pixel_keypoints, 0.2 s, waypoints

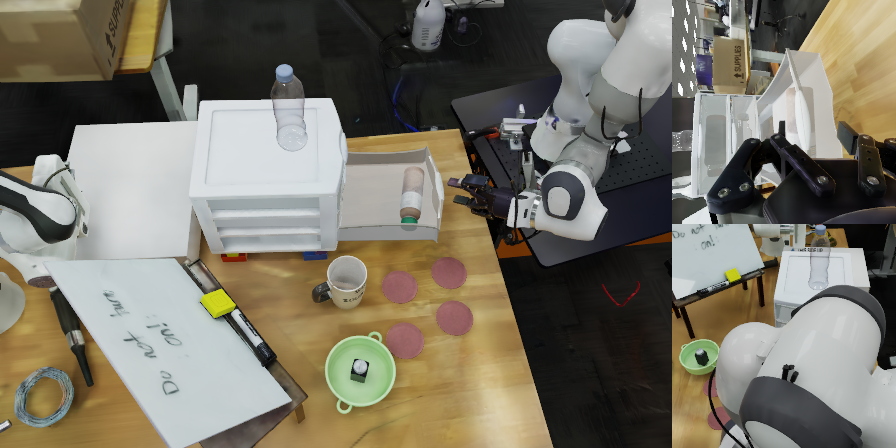R 292 -83 1357, -78 -25 57, 37 55 75, 62. Camera 1255, 0 -52 -86

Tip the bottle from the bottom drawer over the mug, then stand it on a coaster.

R641428424596416471624443451
